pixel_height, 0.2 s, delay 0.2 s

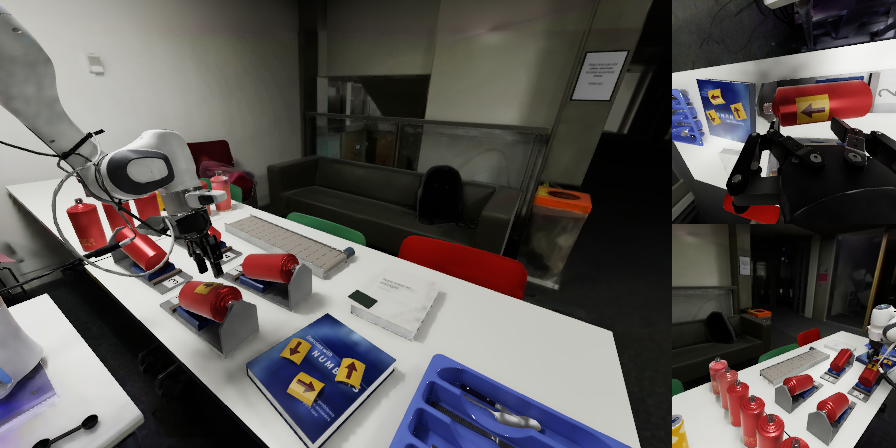R -298 408 581, 23 96 -17, -74 29 61, 81. Camera 570, 1 41 91, 100 -2 0

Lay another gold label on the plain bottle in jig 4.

R248277194509544507499
